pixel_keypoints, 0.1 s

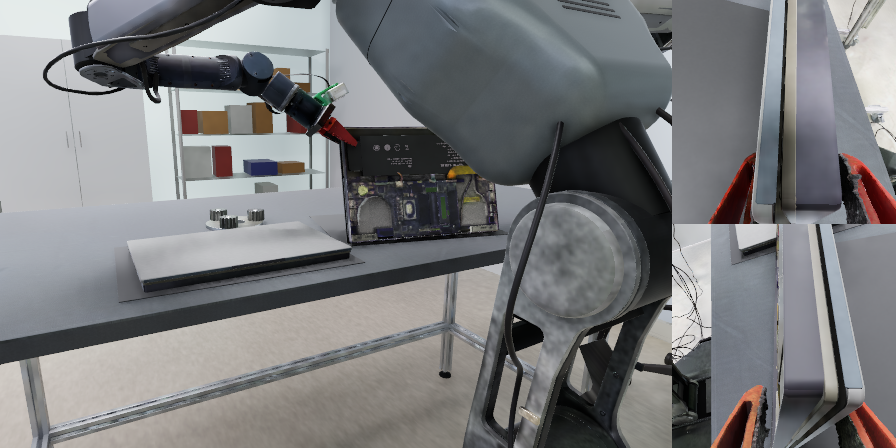R 354 -194 1019, -77 60 -22, -28 0 96, 30. L 25 -166 919, 80 55 25, 30 -1 -95, 30. Camera 254, 0 -97 -23

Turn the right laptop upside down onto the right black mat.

R685342509660379500644388511 L465339511517385501507395513
